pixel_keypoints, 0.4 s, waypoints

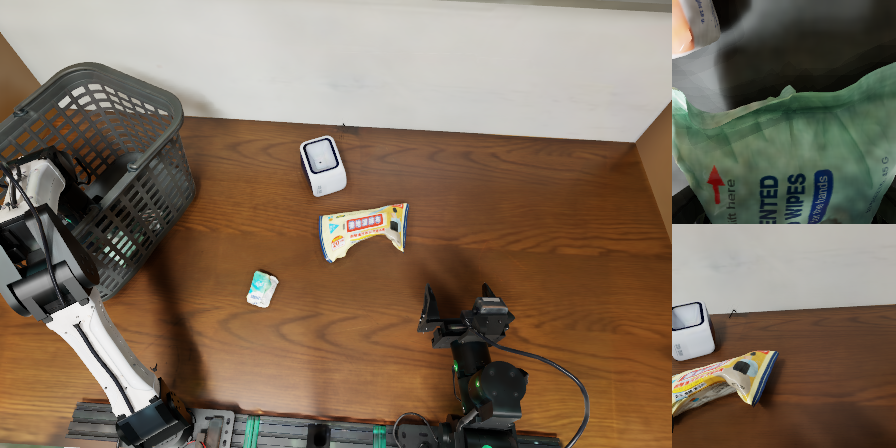R 209 116 692, -4 -84 54, 100 1 10, 98. L -495 35 884, 5 52 85, 47 -77 44, 60. Camera 847, 1 -48 -88

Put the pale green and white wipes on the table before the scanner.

R635706500 L247479501291505499268543504
